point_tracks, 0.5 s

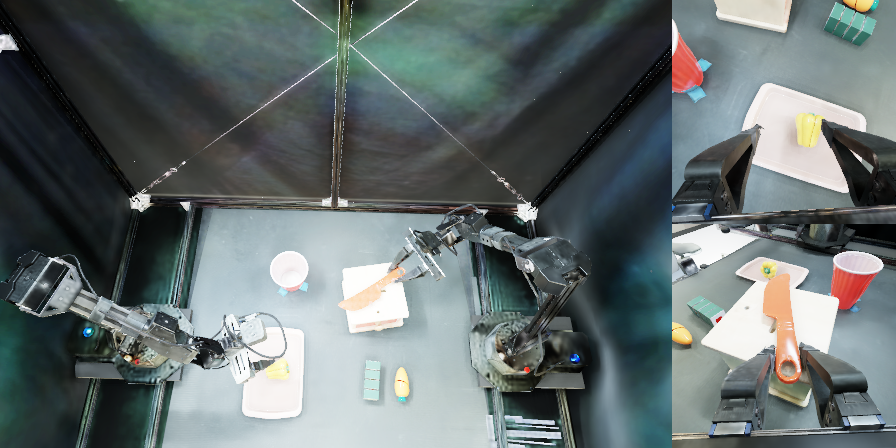R 153 135 1176, -81 58 9, -52 -78 36, 23. L -169 301 1088, 62 18 76, 36 80 -48, 59. Camera 1239, 2 -43 -90
0: (432.2, 249.4, 1.165)
1: (398.9, 282.5, 1.168)
2: (389.6, 269.0, 1.184)
10: (226.2, 350.1, 0.996)
11: (270.9, 363.9, 1.069)
12: (261.8, 333.4, 1.107)

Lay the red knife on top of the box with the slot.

0: (432.1, 249.4, 1.166)
1: (400.8, 285.4, 1.165)
2: (387.5, 266.0, 1.187)
10: (226.2, 350.1, 0.996)
11: (271.0, 364.0, 1.069)
12: (261.7, 333.2, 1.107)
